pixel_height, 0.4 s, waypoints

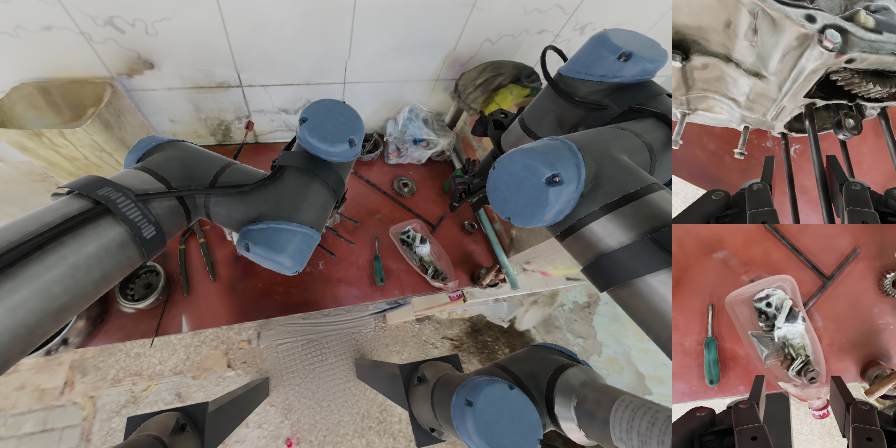R 315 436 277, 0 100 -1, 100 0 3, 46. L -14 497 250, -8 99 11, 80 0 60, 36. Camera 697, 7 89 46, 100 -8 0

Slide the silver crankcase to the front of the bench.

R464207260500500500501 L310232199499507500501
